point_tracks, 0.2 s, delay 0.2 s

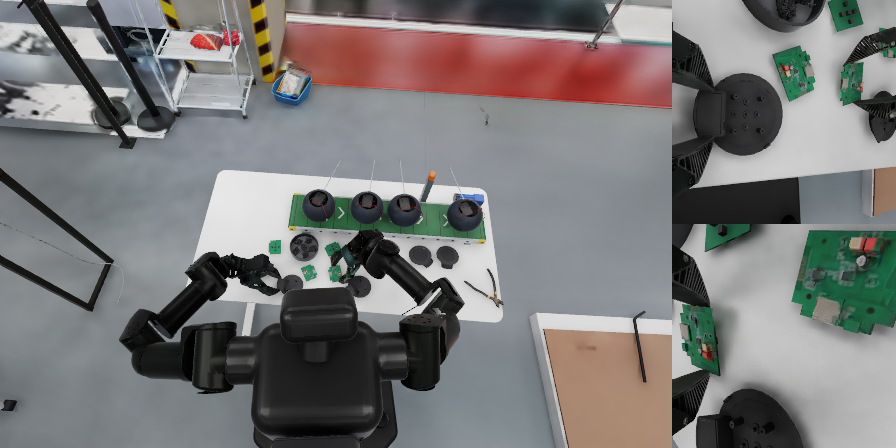R -4 195 1477, -47 59 66, 40 81 -44, 59. L -215 229 1445, 61 38 70, 1 88 -48, 43. Camera 1395, 1 -48 -88
0: (350.3, 258.0, 1.398)
1: (331.1, 265.7, 1.495)
2: (339.2, 283.4, 1.460)
10: (255.1, 275.3, 1.362)
11: (278.5, 292.4, 1.430)
12: (279.7, 276.5, 1.461)

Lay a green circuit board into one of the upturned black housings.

0: (350.0, 257.6, 1.394)
1: (331.0, 266.2, 1.489)
2: (338.4, 282.3, 1.457)
10: (255.0, 275.4, 1.362)
11: (278.6, 291.5, 1.432)
12: (279.5, 277.5, 1.459)
